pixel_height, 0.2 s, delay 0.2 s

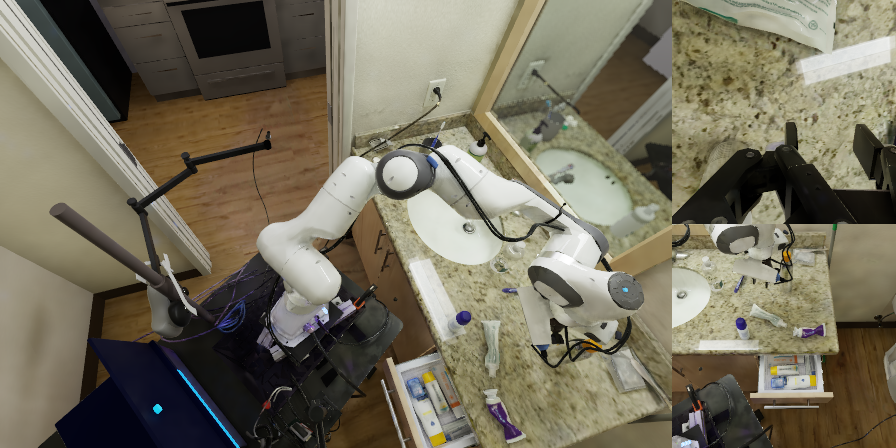R 553 892 234, 4 99 10, -1 -10 99, 46. Camera 996, 0 85 53, 100 0 0

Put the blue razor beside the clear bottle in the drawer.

R535304088497504505492
